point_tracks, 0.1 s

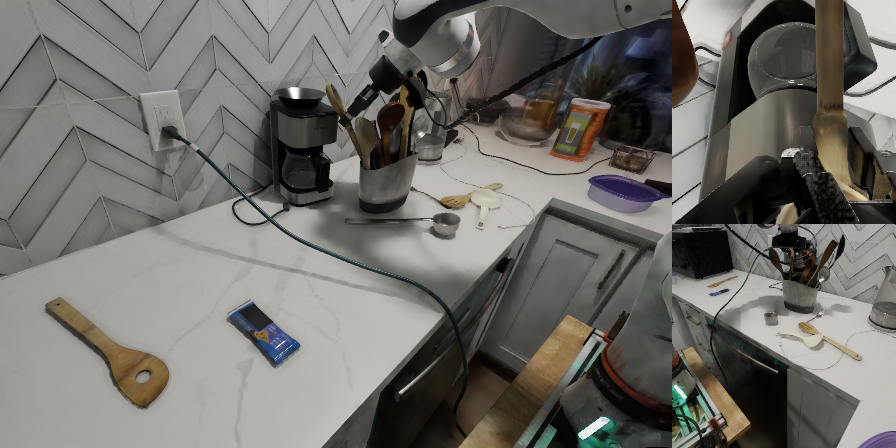R 26 -260 822, -64 54 54, -28 50 -82, 22. Camera 468, 6 -84 -54
0: (380.9, 81.6, 0.757)
1: (348.5, 117.2, 0.840)
2: (344.2, 121.2, 0.805)

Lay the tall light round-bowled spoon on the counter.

0: (382.3, 71.7, 0.745)
1: (347.7, 109.1, 0.819)
2: (345.6, 110.9, 0.802)
